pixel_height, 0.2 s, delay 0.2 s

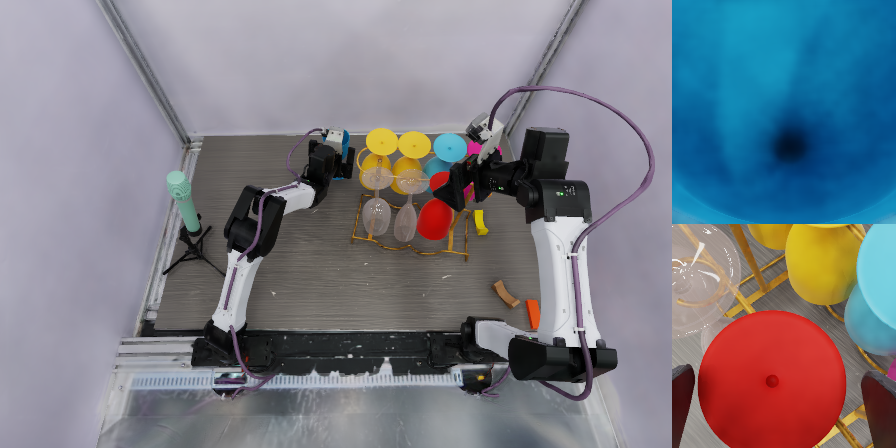R 229 620 450, -63 47 62, 72 5 69, 87. L -29 896 743, 23 34 91, 97 2 -25, 87. Camera 973, -3 87 49, 100 3 0

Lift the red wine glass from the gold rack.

R448182346501501500501 L335154097504500498501
